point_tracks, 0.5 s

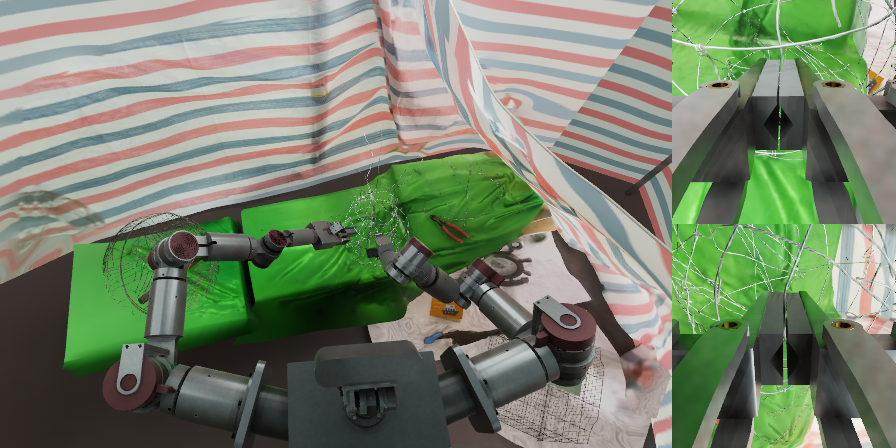R 143 55 1282, -2 -20 98, -24 -95 -20, 2. L 57 28 1332, 64 -5 77, 46 82 -34, 1. Camera 1418, -1 -47 -89
0: (384.0, 249.8, 1.164)
1: (379.4, 243.4, 1.284)
2: (378.1, 237.3, 1.280)
10: (329.9, 234.4, 1.240)
11: (353.9, 234.5, 1.328)
12: (351.0, 229.6, 1.335)

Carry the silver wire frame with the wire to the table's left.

0: (383.4, 244.9, 1.182)
1: (370.8, 238.5, 1.298)
2: (367.8, 233.9, 1.292)
10: (324.5, 251.5, 1.223)
11: (342.3, 240.7, 1.323)
12: (337.7, 237.3, 1.327)
